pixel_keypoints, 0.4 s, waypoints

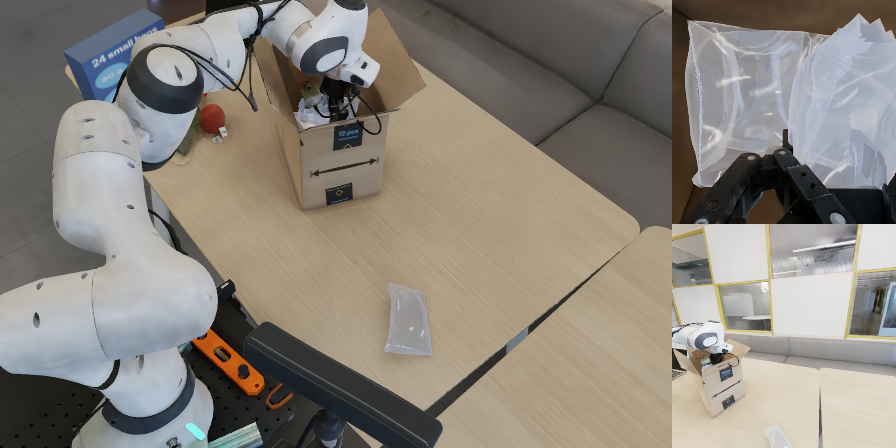R -16 -259 1381, -13 51 85, -33 -83 45, 53. Camera 1098, 1 -62 -78

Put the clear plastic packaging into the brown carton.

R501298523496354530493338517
